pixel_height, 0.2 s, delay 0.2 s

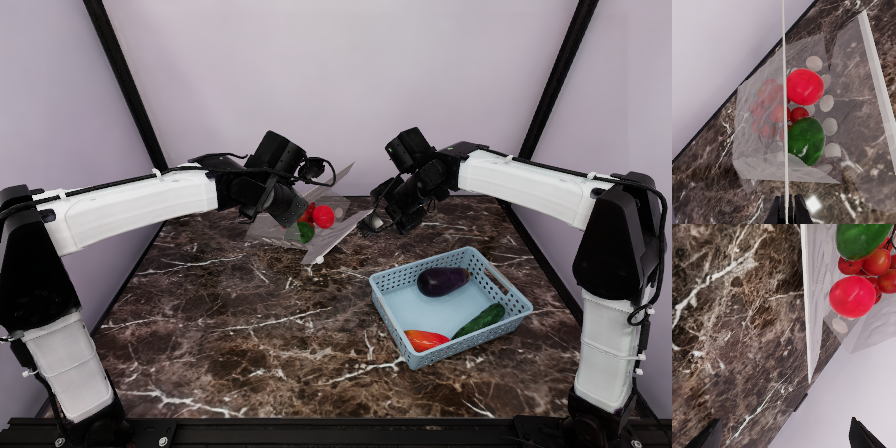R 109 469 585, -32 82 47, -56 -56 61, 73. L -102 421 571, 14 66 74, 71 45 -54, 1. Camera 658, -1 64 77, 100 1 0

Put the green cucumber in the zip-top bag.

R415238164477509478494 L291203237501499500499
